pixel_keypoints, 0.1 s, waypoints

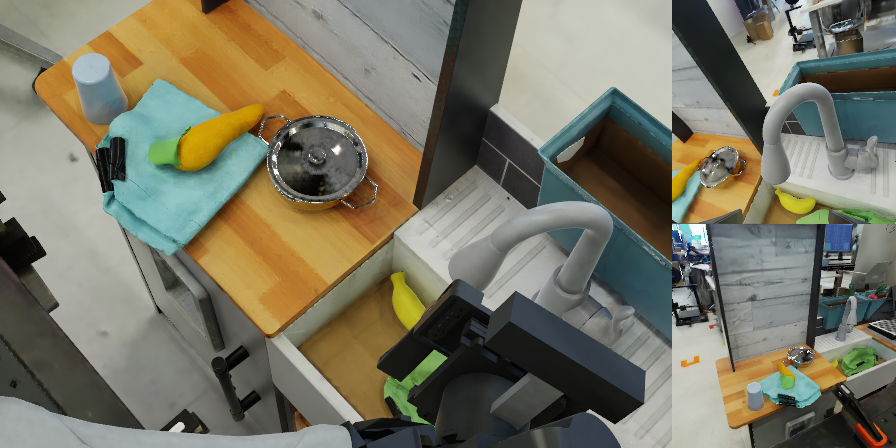R 101 87 699, 28 -61 74, 85 52 11, 74. Camera 822, 0 -47 -88

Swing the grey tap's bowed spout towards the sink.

R606854477580611479689704478
